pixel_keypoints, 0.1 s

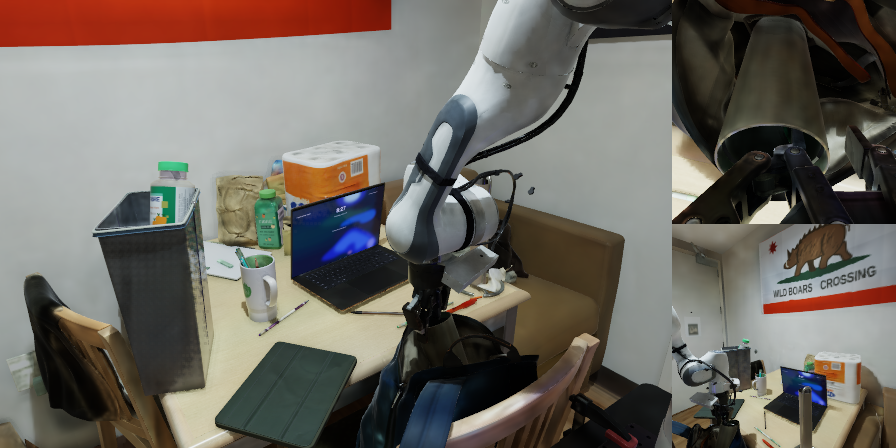R 182 214 885, 7 93 35, -68 30 -67, 36. Camera 621, -4 -93 -36

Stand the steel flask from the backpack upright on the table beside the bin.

R589584510595656507582674511
